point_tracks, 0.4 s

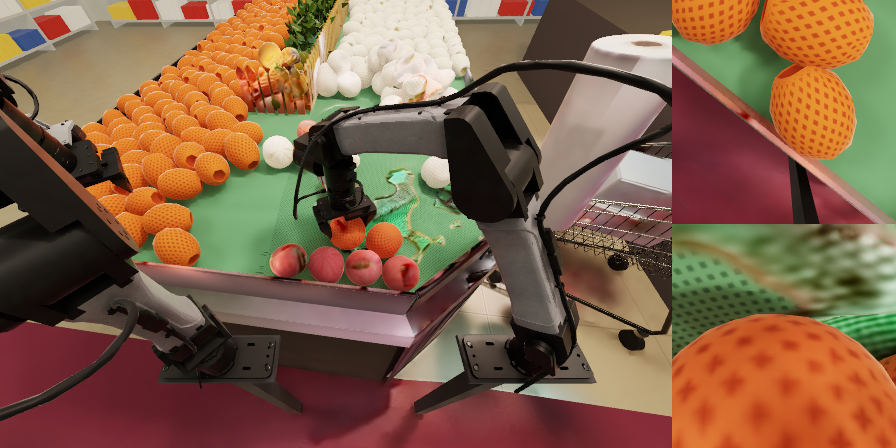R 25 13 628, 11 67 73, 94 -31 14, 80. L -417 -49 472, -9 41 91, 87 -41 27, 94. Camera 511, -4 -63 -78
0: (341.6, 190.6, 0.540)
1: (326.4, 236.4, 0.621)
2: (366.4, 223.1, 0.635)
10: (35.1, 151.5, 0.363)
11: (133.1, 184.3, 0.488)
12: (60.7, 209.0, 0.456)

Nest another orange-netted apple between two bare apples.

0: (342.6, 199.3, 0.555)
1: (328.9, 243.3, 0.636)
2: (367.0, 230.3, 0.648)
10: (35.3, 151.6, 0.363)
11: (133.2, 184.2, 0.488)
12: (60.8, 208.9, 0.457)
